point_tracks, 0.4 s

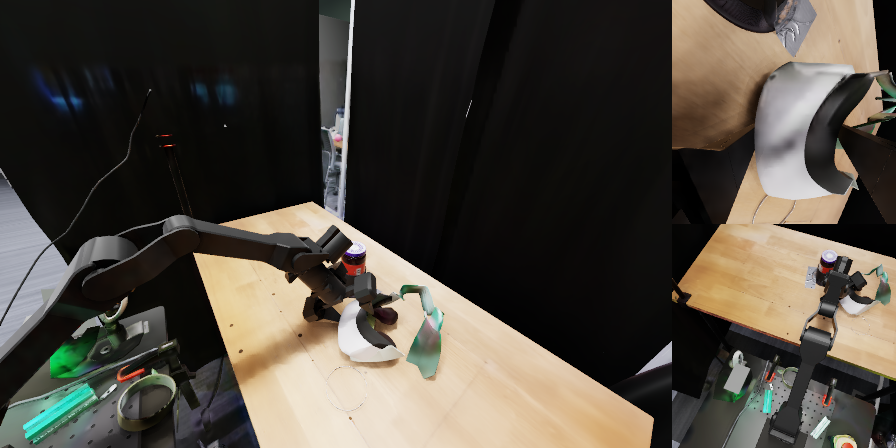R 47 218 565, 58 70 41, 80 -44 -40, 79. Camera 501, 3 -88 -47
0: (325.3, 285.3, 0.516)
1: (338.8, 321.0, 0.585)
2: (373.7, 309.1, 0.546)

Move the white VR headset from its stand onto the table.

0: (322.3, 286.3, 0.518)
1: (334.8, 322.6, 0.587)
2: (371.3, 310.3, 0.546)
